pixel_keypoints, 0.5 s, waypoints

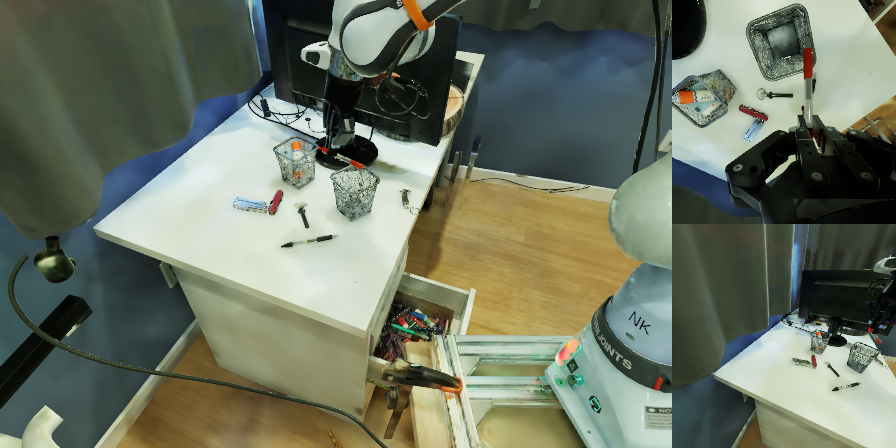R -10 -163 864, -18 73 66, 31 68 -67, 14. Camera 712, -1 -72 -69

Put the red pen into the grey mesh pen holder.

R522298529499369511501376522
